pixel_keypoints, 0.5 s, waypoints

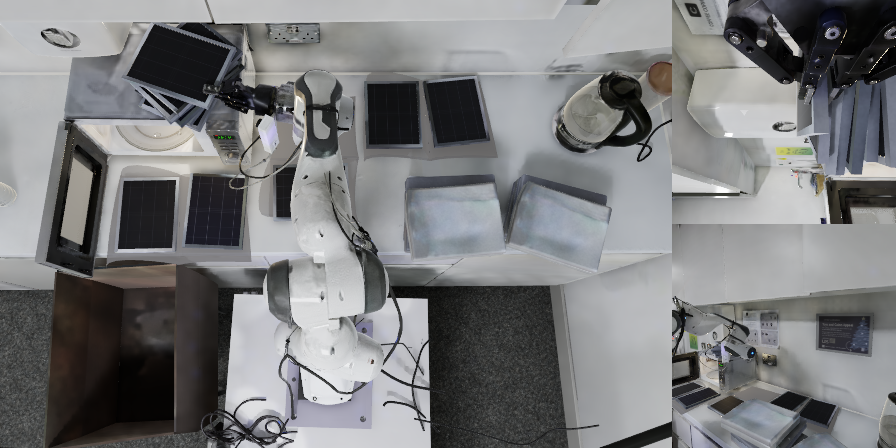R -297 -311 1181, -99 -16 2, -2 25 97, 15. Camera 1410, 2 -25 -97

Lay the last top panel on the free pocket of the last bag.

R426306473374290479376297468
